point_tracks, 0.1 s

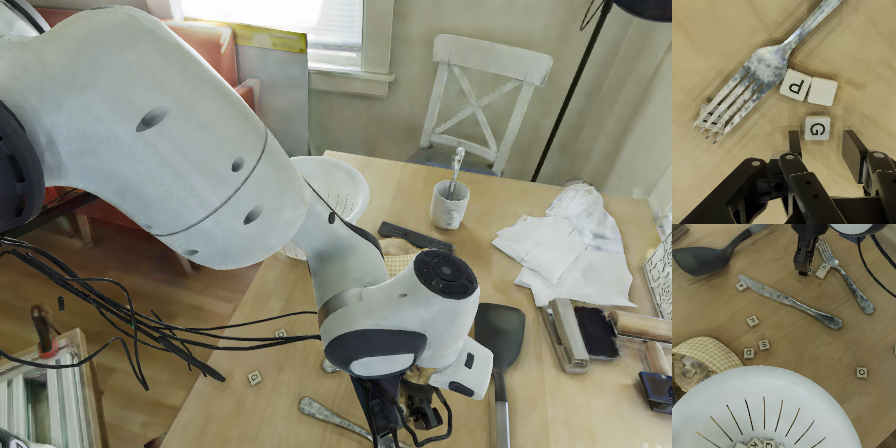R 115 297 647, 1 72 69, -34 -65 68, 36. Camera 686, -1 -72 -69
0: (415.5, 370.6, 0.564)
1: (413.9, 421.3, 0.628)
2: (398.2, 388.3, 0.666)

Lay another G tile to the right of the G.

0: (413.3, 373.6, 0.568)
1: (411.9, 424.0, 0.632)
2: (396.7, 391.2, 0.670)
